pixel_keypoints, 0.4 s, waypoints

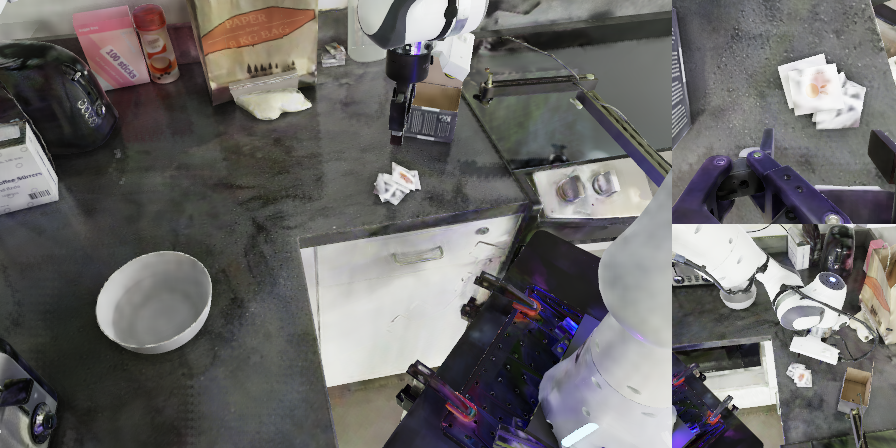R 120 -174 948, 0 72 70, -26 67 -70, 74. Camera 715, 0 -66 -75

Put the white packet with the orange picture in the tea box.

R570278493563345497563390489
